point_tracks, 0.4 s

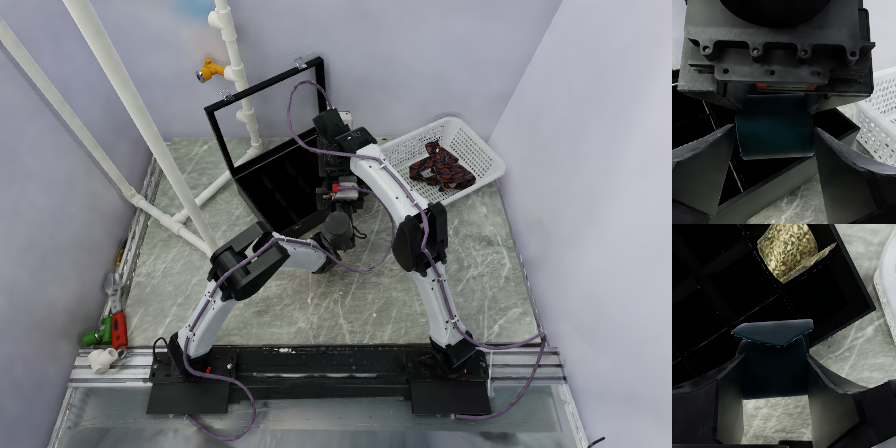R 3 -146 1023, -6 -10 99, 100 -6 6, 51. L 5 -108 1009, -7 -91 40, 100 -6 4, 70. Camera 969, 2 -50 -86
0: (340.3, 169.1, 0.903)
1: (324.1, 171.8, 1.020)
2: (349.9, 170.5, 1.025)
10: (341.2, 224.7, 0.961)
11: (354.4, 183.7, 1.011)
12: (321.4, 185.3, 1.007)

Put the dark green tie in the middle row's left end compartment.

0: (340.4, 169.3, 0.904)
1: (325.4, 172.0, 1.021)
2: (348.7, 170.9, 1.025)
10: (341.7, 224.3, 0.961)
11: (349.7, 183.6, 1.011)
12: (327.2, 184.7, 1.009)
